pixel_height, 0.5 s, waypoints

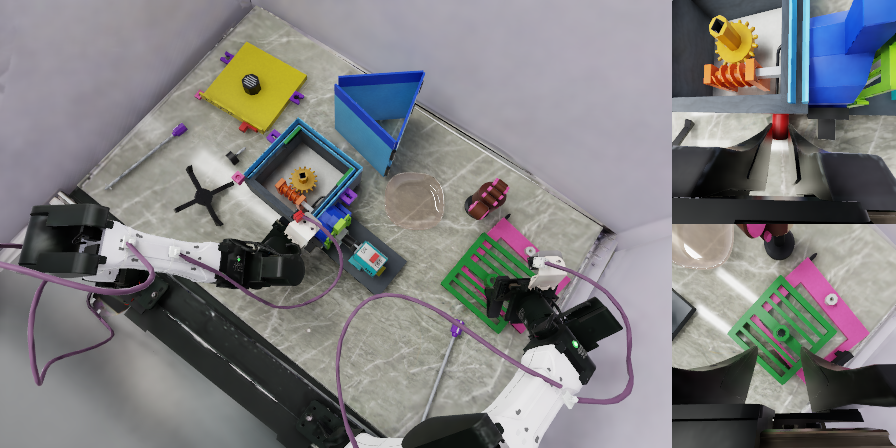R 362 797 59, -5 71 70, 100 2 5, 69. L -107 846 193, 39 62 68, 74 23 -64, 24. Camera 883, 0 97 25, 100 0 0

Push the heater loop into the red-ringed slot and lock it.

R506290086500500500501 L292233038527499528487
